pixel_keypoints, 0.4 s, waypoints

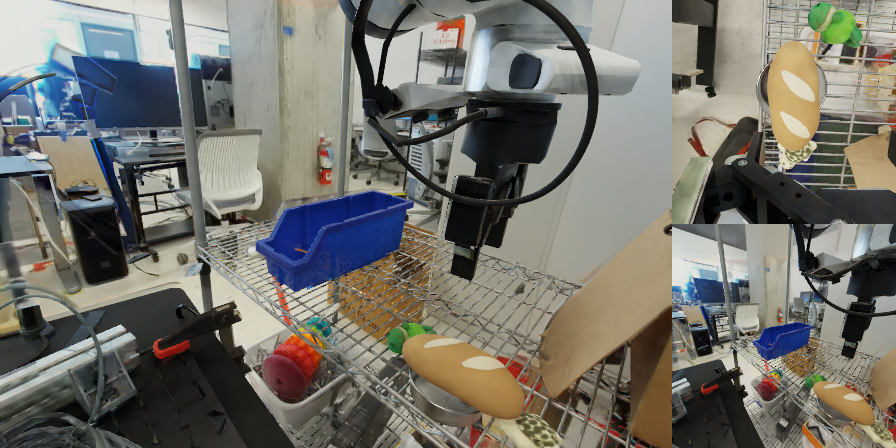R 156 40 361, -3 92 39, 65 -28 71, 89. Camera 352, 4 -94 -35

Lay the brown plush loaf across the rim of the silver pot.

R659381482614578468651530475
